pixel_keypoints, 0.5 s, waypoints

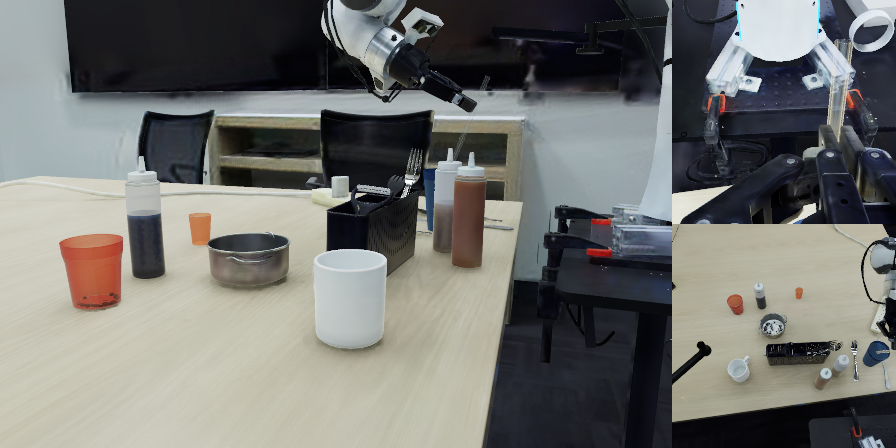R 247 -223 1096, 76 58 -28, -46 19 -87, 8. Camera 257, 0 -98 -21

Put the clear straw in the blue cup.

R575338520626387517624388524
